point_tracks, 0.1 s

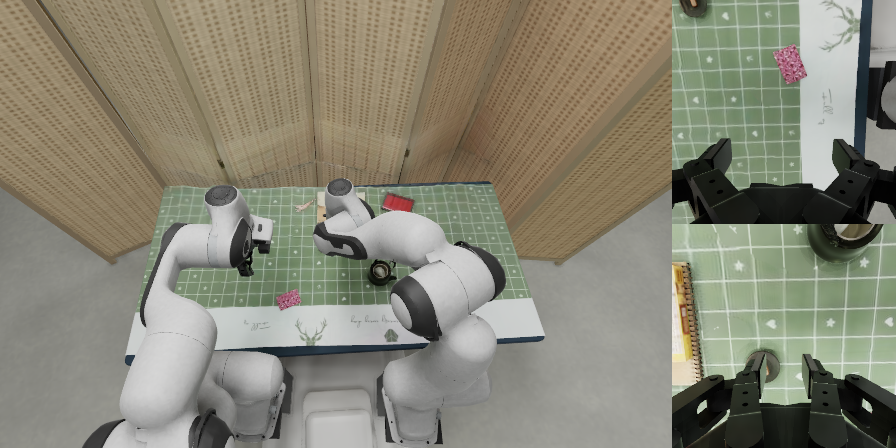R 14 53 1236, 1 47 88, -1 88 -47, 31. L -250 104 1026, 0 51 86, -1 86 -51, 85. Camera 1261, 0 -49 -87
0: (339.9, 222.8, 1.131)
1: (340.0, 232.4, 1.249)
2: (340.0, 245.2, 1.224)
10: (243.0, 240.0, 0.922)
11: (249.7, 275.4, 0.999)
12: (254.6, 243.3, 1.052)

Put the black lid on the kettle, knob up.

0: (328.7, 217.1, 1.158)
1: (329.1, 227.9, 1.275)
2: (329.5, 240.2, 1.249)
